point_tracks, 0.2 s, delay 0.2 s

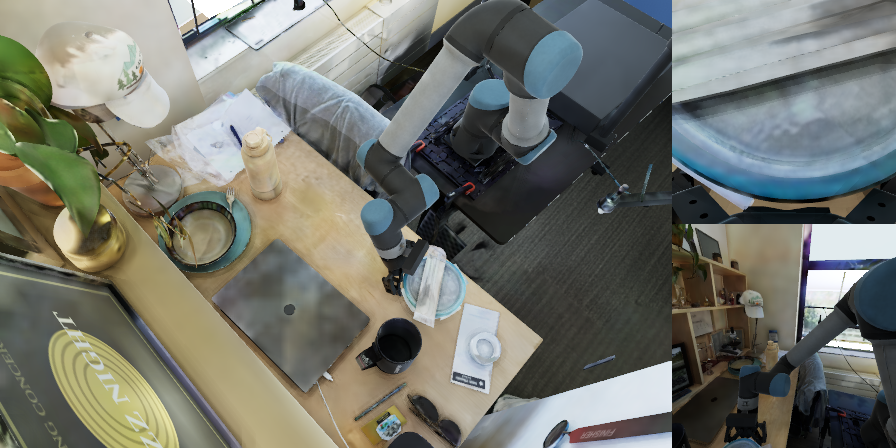R 196 152 1251, 36 61 71, -52 76 -38, 85. Camera 1208, 0 -46 -89
0: (395.6, 254.9, 1.167)
1: (416.4, 264.2, 1.271)
2: (398.6, 295.2, 1.231)

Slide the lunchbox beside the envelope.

0: (396.5, 254.7, 1.165)
1: (417.1, 264.0, 1.270)
2: (399.4, 295.1, 1.230)
